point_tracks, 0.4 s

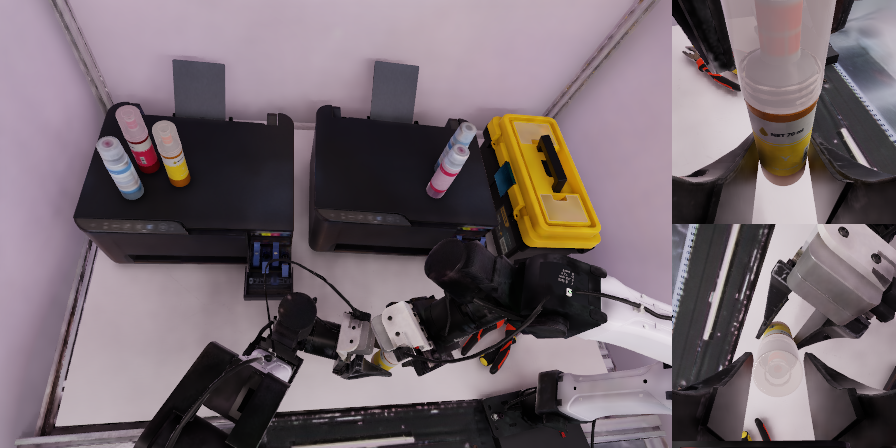R 98 187 598, -68 54 49, -38 -83 39, 45. L 88 235 678, 97 25 3, -20 83 -52, 36. Camera 821, 15 -49 -86
0: (466.7, 312.9, 0.539)
1: (410.0, 367.8, 0.585)
2: (390.9, 327.2, 0.611)
10: (319.8, 343.1, 0.675)
11: (385.0, 376.7, 0.663)
12: (389.3, 343.7, 0.693)

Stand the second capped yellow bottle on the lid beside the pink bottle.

0: (465.3, 313.9, 0.543)
1: (403.2, 354.2, 0.599)
2: (397.3, 341.7, 0.607)
10: (319.8, 343.1, 0.675)
11: (386.4, 365.6, 0.673)
12: (387.9, 353.9, 0.683)
